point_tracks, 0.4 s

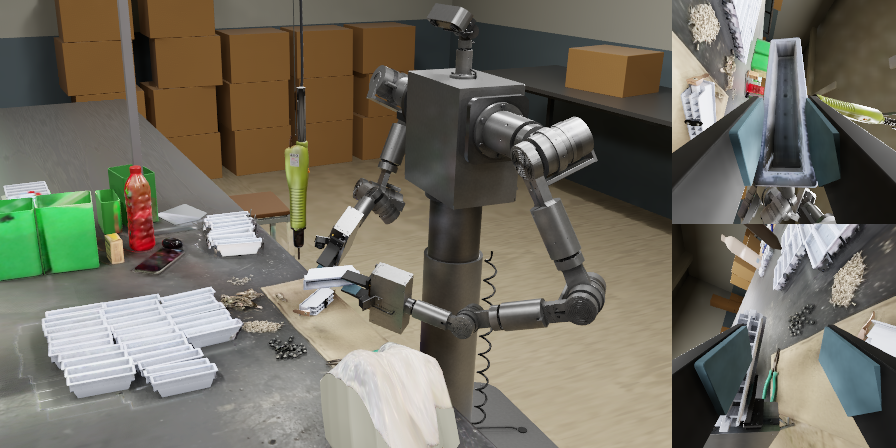R -35 106 1844, -47 65 -59, -21 57 79, 52. L 30 134 1765, -87 -31 39, 1 -79 -62, 28. Camera 871, 0 -94 -34
0: (344.6, 235.1, 1.915)
1: (324.5, 260.1, 1.816)
2: (318.8, 275.8, 1.873)
10: (395.7, 300.6, 1.718)
11: (349.3, 274.5, 1.750)
12: (348.9, 289.9, 1.780)

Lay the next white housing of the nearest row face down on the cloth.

0: (351.3, 236.2, 1.905)
1: (329.3, 254.9, 1.800)
2: (327.6, 275.9, 1.848)
10: (395.7, 300.5, 1.718)
11: (349.3, 275.2, 1.752)
12: (348.9, 289.0, 1.778)
